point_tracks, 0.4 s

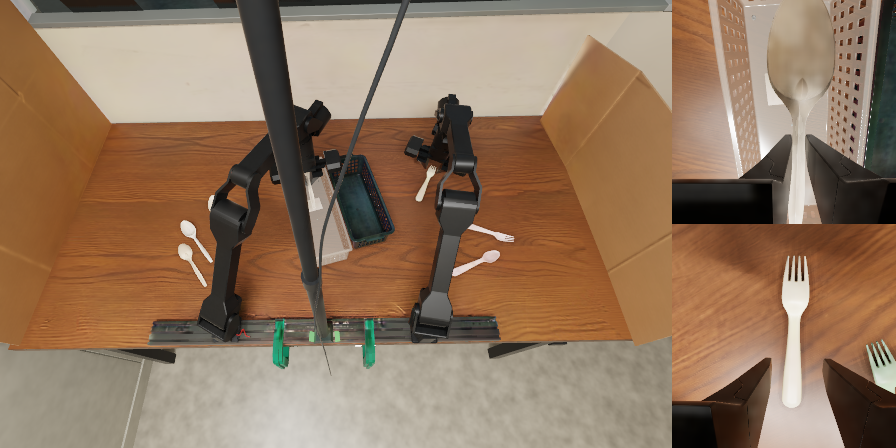R 299 -172 1038, 4 36 93, 90 40 -19, 33. L -78 -118 940, 4 44 89, 98 -21 7, 7. Camera 915, -1 -48 -88
0: (441.9, 146.1, 0.926)
1: (424.0, 165.4, 1.043)
2: (440.2, 171.7, 1.033)
10: (303.1, 155.1, 0.833)
11: (313.1, 181.0, 0.941)
12: (303.7, 182.9, 0.939)

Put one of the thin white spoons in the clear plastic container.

0: (441.9, 146.1, 0.926)
1: (424.1, 165.4, 1.043)
2: (440.1, 171.6, 1.033)
10: (306.7, 155.6, 0.830)
11: (315.0, 181.6, 0.939)
12: (308.1, 183.1, 0.937)
